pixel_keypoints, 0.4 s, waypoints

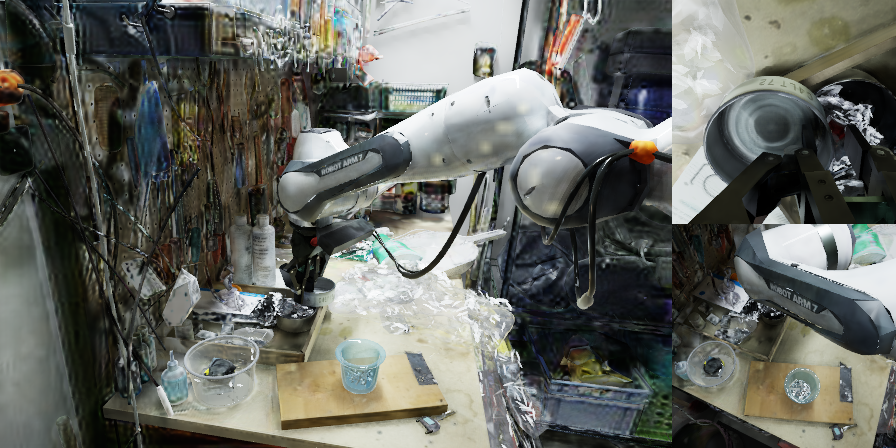R -67 148 953, -10 92 38, -59 25 -76, 28. Camera 506, 2 -95 -32

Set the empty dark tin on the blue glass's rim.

R472527501476598503459612498
